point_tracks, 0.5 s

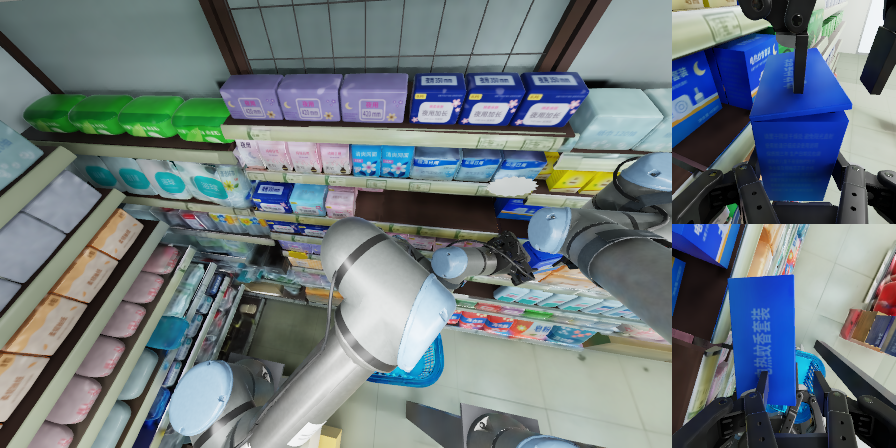R 564 81 649, 15 53 83, 17 82 -55, 45. L 555 105 726, 93 3 37, 19 81 -56, 63. Camera 765, -10 -55 -83
0: (583.2, 231.6, 0.549)
1: (544.1, 244.1, 0.667)
2: (560.4, 266.3, 0.631)
10: (497.5, 260.8, 0.682)
11: (535.0, 272.9, 0.703)
12: (517.4, 247.6, 0.749)

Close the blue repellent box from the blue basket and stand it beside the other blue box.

0: (581.7, 232.7, 0.552)
1: (543.1, 245.1, 0.670)
2: (559.3, 267.1, 0.634)
10: (497.5, 260.8, 0.682)
11: (530.6, 266.6, 0.714)
12: (521.4, 253.4, 0.738)
